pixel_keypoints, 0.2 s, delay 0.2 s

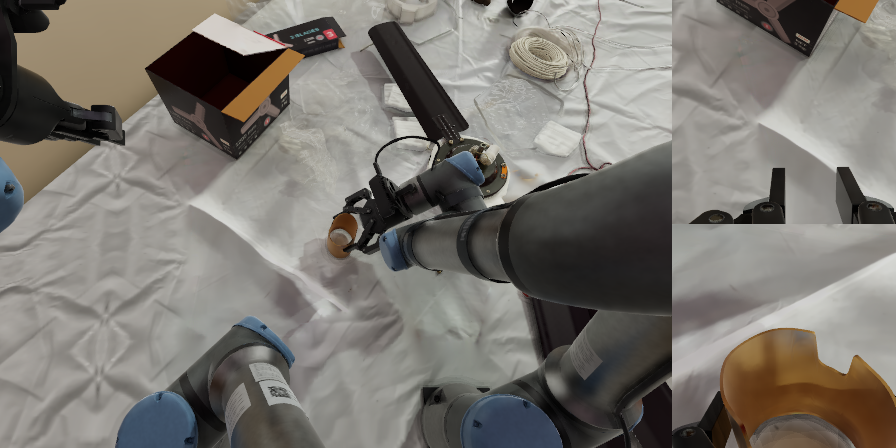R 11 24 748, -81 43 39, -27 -88 39, 78. L -318 -121 442, -1 -3 100, 100 -1 1, 29. Camera 750, 0 -45 -89

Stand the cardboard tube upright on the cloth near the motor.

R549483507509534517501501496 L187326500287369500255370500
